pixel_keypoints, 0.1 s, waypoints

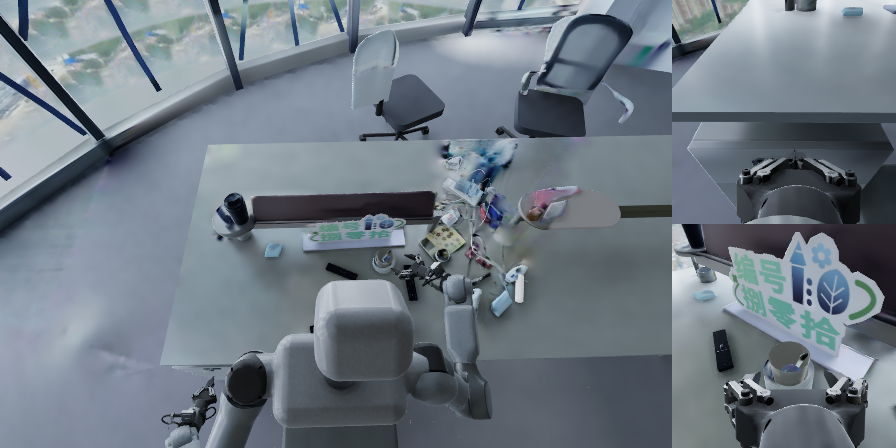R 270 164 1423, -56 -20 81, 72 -61 34, 89. L -501 628 1350, -1 -34 94, 100 -2 0, 0. Camera 1701, 0 -49 -87

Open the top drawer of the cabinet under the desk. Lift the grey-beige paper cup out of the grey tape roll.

R582570501553568502570544501 L368765505381728505376728505
